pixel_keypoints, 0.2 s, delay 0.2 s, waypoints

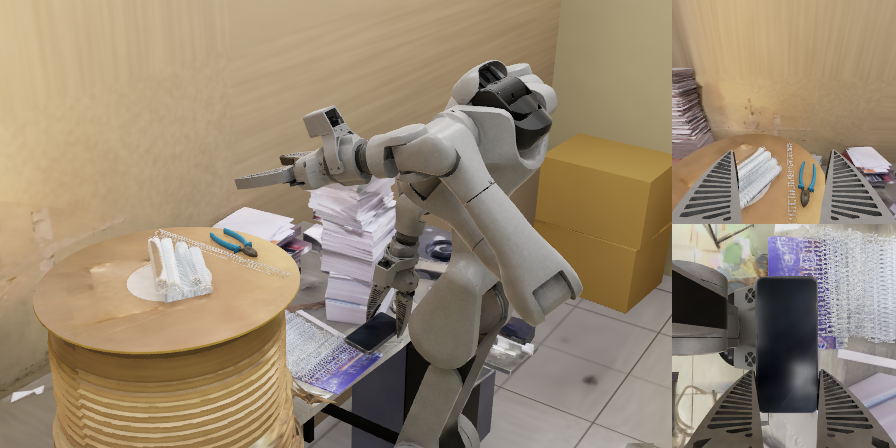R 123 253 2235, -19 89 41, -80 -38 46, 81. L -135 -97 1645, -77 6 64, 57 -37 73, 119. Camera 1255, 0 -90 -43

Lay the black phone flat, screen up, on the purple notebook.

R532616479541689479510669480
